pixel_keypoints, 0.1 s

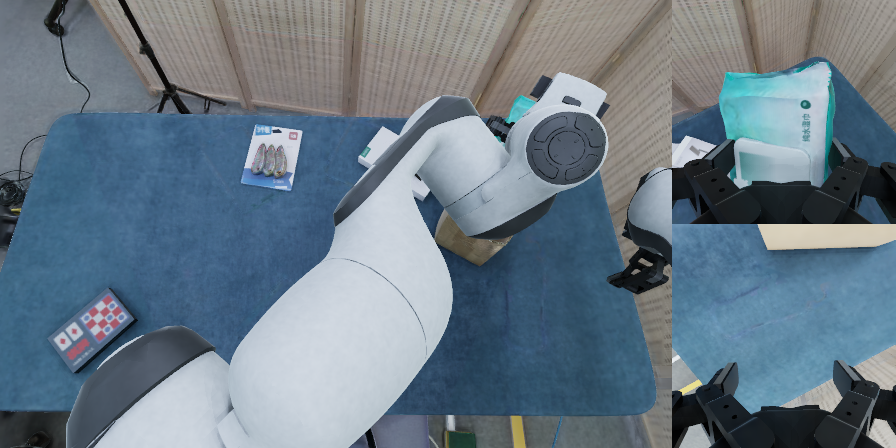R 471 56 651, -2 37 93, 51 -80 33, 85. L 328 -139 678, 33 -20 92, 84 50 -20, 79. Camera 860, 2 -37 -93

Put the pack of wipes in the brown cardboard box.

R844512500 L710379498717383503682360489
